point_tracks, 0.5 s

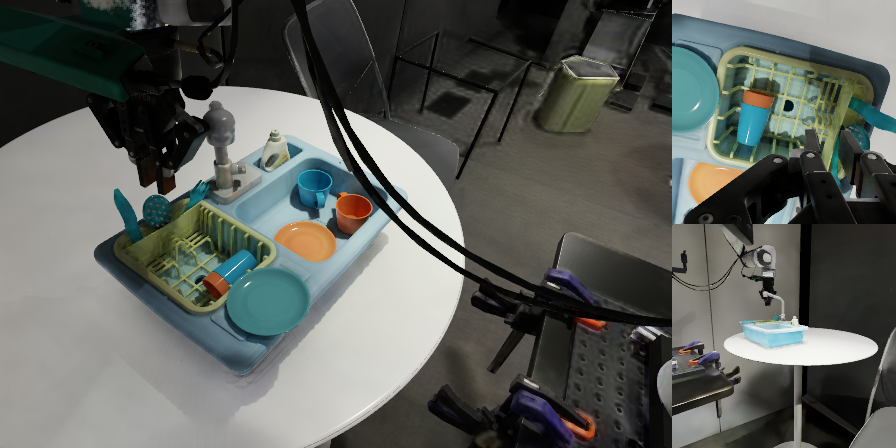R -201 -51 473, -14 76 63, -91 -35 22, 17. Camera 524, 9 -72 -69
0: (140.4, 72.2, 0.397)
1: (170.3, 183.9, 0.469)
2: (143.0, 173.1, 0.477)

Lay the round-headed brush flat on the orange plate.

0: (121.6, 83.1, 0.441)
1: (158.1, 182.8, 0.514)
2: (137.1, 172.1, 0.527)
